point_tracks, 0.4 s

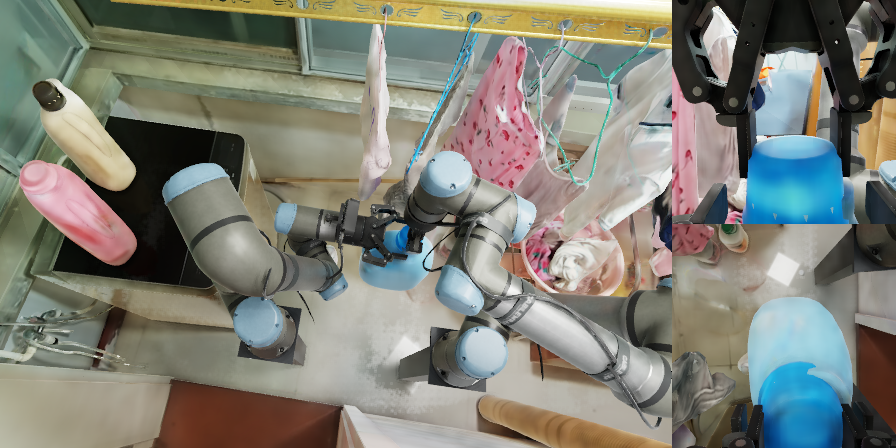R 177 27 959, 0 37 93, -19 91 -37, 49. L 176 37 983, 98 17 -7, -18 91 -36, 87. Camera 2103, 0 -37 -93
0: (422.1, 215.4, 0.848)
1: (413.9, 222.1, 0.972)
2: (410.3, 249.6, 0.946)
10: (360.2, 230.9, 0.991)
11: (407.3, 261.1, 0.963)
12: (412.7, 219.2, 1.002)

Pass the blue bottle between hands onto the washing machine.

0: (422.2, 215.4, 0.848)
1: (413.0, 229.7, 0.965)
2: (411.4, 241.7, 0.954)
10: (360.1, 230.4, 0.991)
11: (408.1, 252.3, 0.971)
12: (411.5, 226.9, 0.995)
